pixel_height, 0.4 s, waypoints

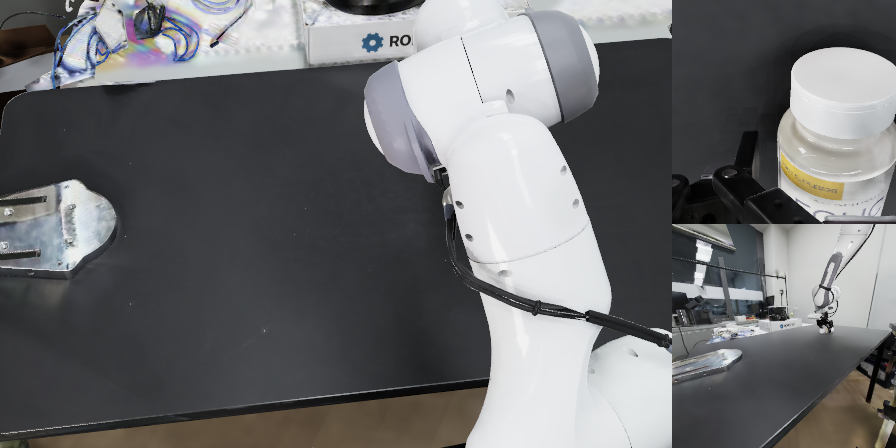R 288 1140 978, 31 95 -4, 12 1 99, 79. Camera 1156, 0 78 63, 100 0 0

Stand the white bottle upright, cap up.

R512197015500500500461
